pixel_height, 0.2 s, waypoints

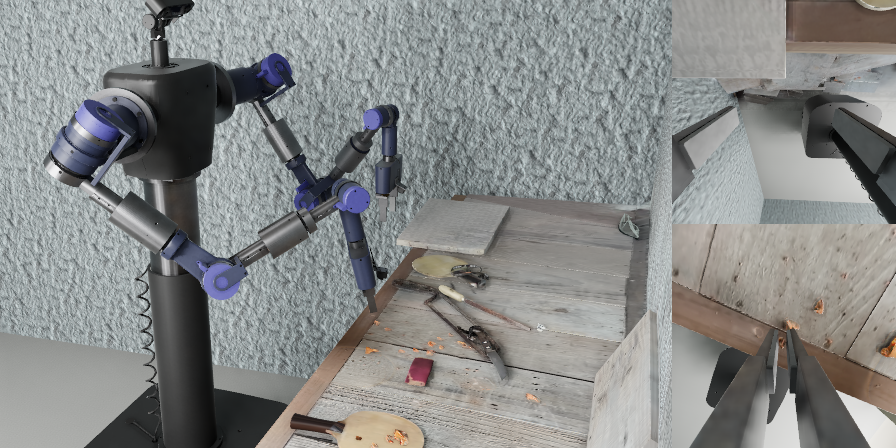R 90 837 1703, 23 97 2, 6 1 -100, 7. L 161 776 2232, 1 100 1, -35 2 -94, 89. Camera 881, 0 34 94, 100 0 0

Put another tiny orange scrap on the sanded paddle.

R372314045500500500496
